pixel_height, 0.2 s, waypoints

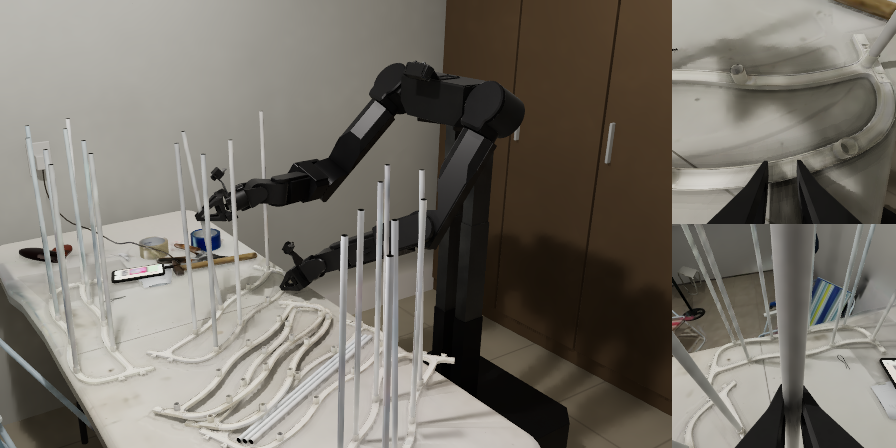R -367 631 1788, -89 32 -33, -34 4 94, 10. L -152 900 1925, -71 62 34, 43 0 90, 22. Camera 921, 0 34 94, 100 0 0

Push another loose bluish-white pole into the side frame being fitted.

R209220281501498504490 L287287016500502499501
